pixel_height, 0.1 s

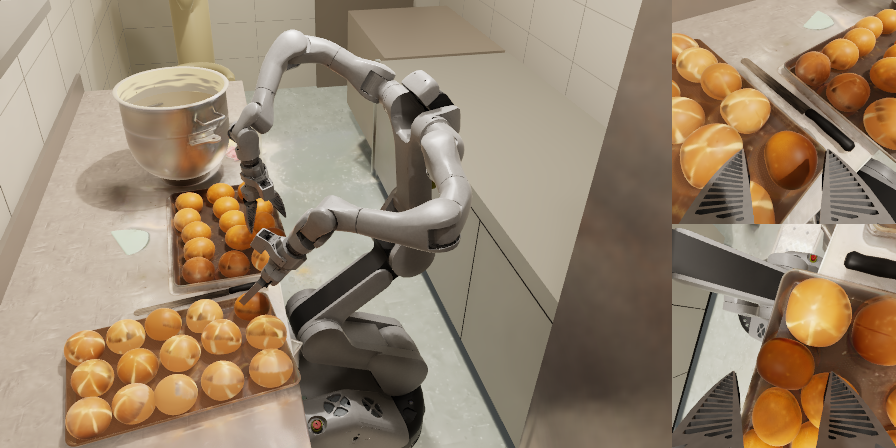R -228 1123 1651, 14 99 9, -84 16 -52, 115. L -233 1118 1306, -53 81 25, 42 0 91, 100. Base. Camera 1227, 0 56 83, 100 0 0

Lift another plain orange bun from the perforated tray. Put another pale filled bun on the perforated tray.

R267222104500500500502 L236291125494509495512
